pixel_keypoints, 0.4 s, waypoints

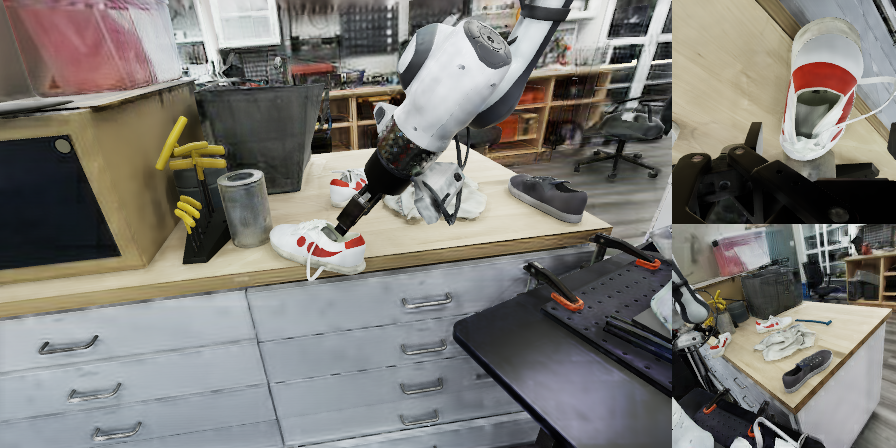R 31 -8 612, -40 56 72, -55 49 -68, 88. Camera 384, -7 -88 -47

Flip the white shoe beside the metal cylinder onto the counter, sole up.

R548500577529531560500572561
